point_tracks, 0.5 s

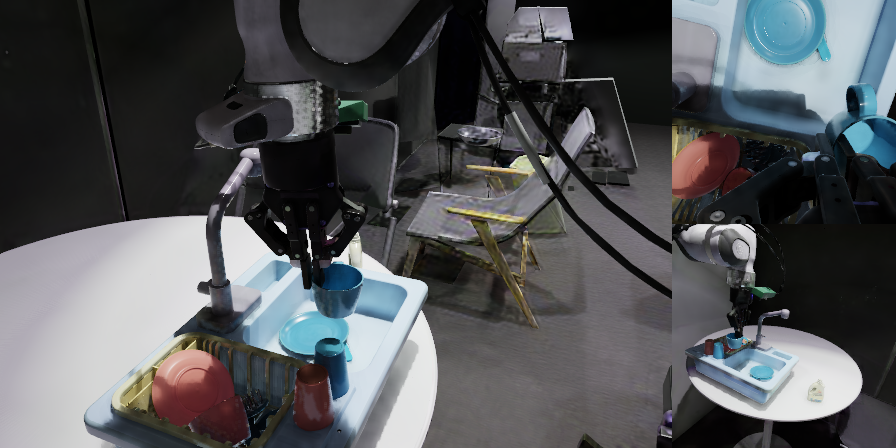R -25 57 575, 8 90 43, 98 1 -21, 5. Camera 497, 0 -90 -43
0: (300.9, 173.9, 0.524)
1: (302.4, 275.1, 0.578)
2: (323.9, 275.8, 0.573)

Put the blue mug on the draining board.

0: (253.3, 166.8, 0.450)
1: (263.5, 285.1, 0.502)
2: (283.5, 285.1, 0.498)
